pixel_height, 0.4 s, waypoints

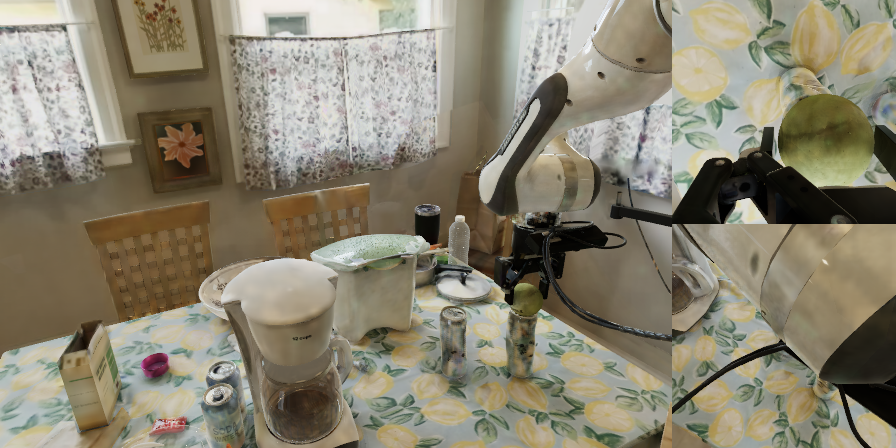R 362 492 775, -1 100 -2, -98 -1 -22, 74. Camera 679, -2 36 93, 100 6 0

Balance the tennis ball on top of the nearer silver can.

R526298185502498499507
